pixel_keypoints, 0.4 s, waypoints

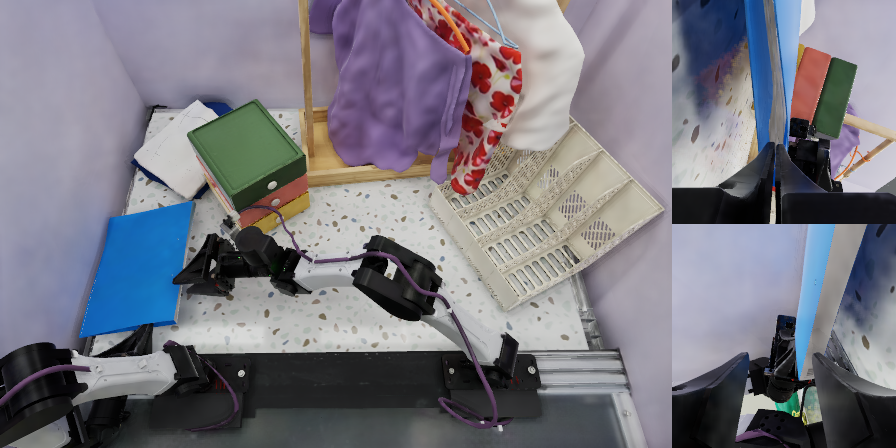R -316 122 906, -98 6 19, 20 48 85, 55. L -400 218 904, -6 -75 66, -26 -63 -73, 3. Camera 973, 1 -48 -88

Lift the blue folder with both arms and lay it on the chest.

R398589537338582543358605542 L296740500309652504313658498
